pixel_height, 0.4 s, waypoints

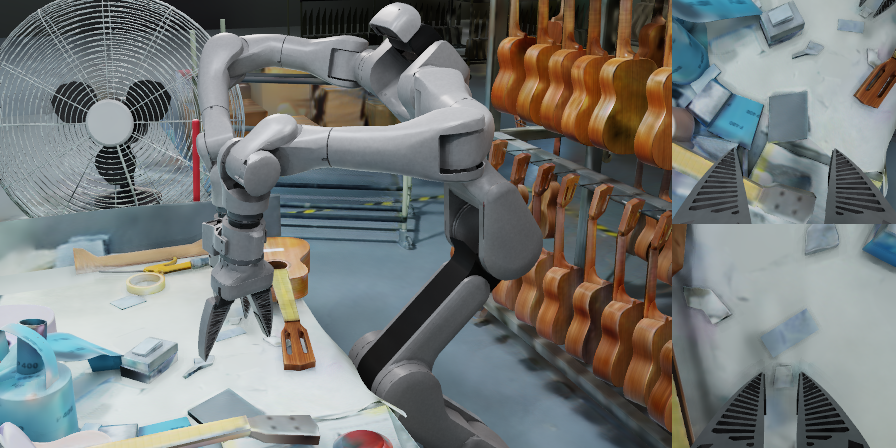R -235 825 1666, 0 100 0, -100 1 -4, 43. L -174 666 1227, -11 98 13, 76 0 65, 118. Base. Camera 853, 0 34 94, 100 0 0

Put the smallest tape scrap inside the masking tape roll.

R235316016500501499501 L236342187500500500500 B500500500
